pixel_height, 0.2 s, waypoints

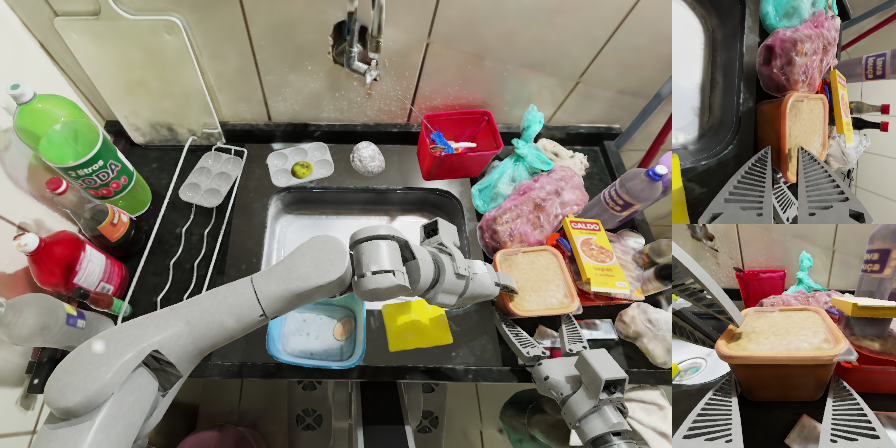R 375 714 158, -8 44 89, 100 0 9, 119. L 302 648 177, 75 66 6, 66 -75 5, 32. Camera 735, 0 90 44, 100 1 0

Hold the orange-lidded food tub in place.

R527310021500501500491 L502291087500500500468
